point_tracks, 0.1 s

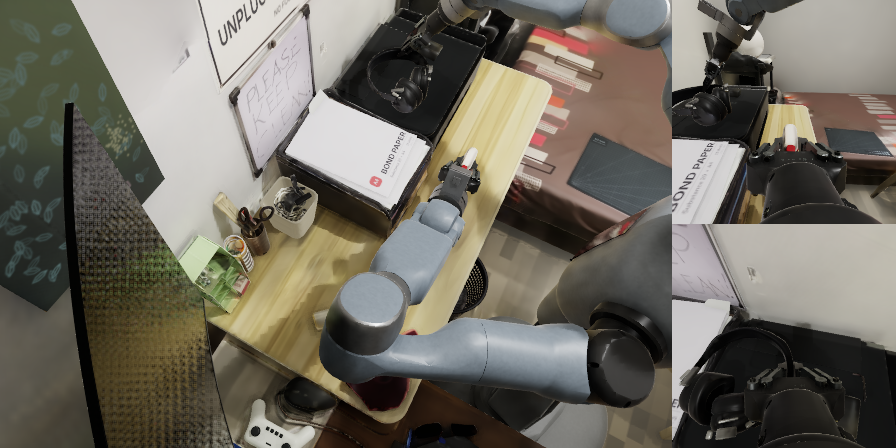R 179 -474 1274, -54 26 80, 26 -85 45, 12. L 318 -153 1105, 42 -52 74, 89 40 -22, 26. Camera 1141, -1 -46 -89
0: (431.3, 26.7, 1.179)
1: (399.4, 56.7, 1.267)
2: (401.8, 48.7, 1.282)
10: (457.2, 183.1, 1.016)
11: (477.6, 163.9, 1.100)
12: (459.3, 156.9, 1.110)

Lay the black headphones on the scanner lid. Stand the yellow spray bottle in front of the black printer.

0: (431.0, 30.5, 1.191)
1: (400.2, 58.4, 1.284)
2: (401.6, 53.5, 1.293)
10: (466.3, 162.8, 1.044)
11: (482.9, 144.6, 1.130)
12: (469.8, 139.7, 1.137)
